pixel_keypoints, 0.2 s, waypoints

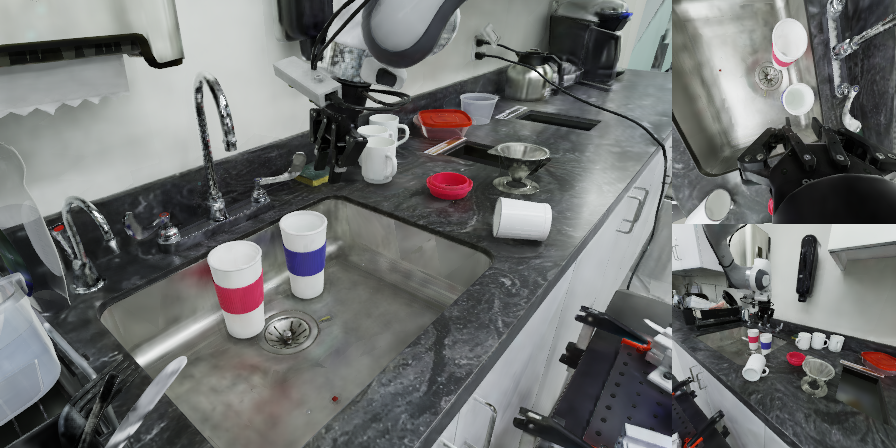R -15 -94 762, -21 82 53, -54 -54 64, 39. Camera 410, -2 -87 -49

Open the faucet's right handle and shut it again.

R503305551487411534474387541
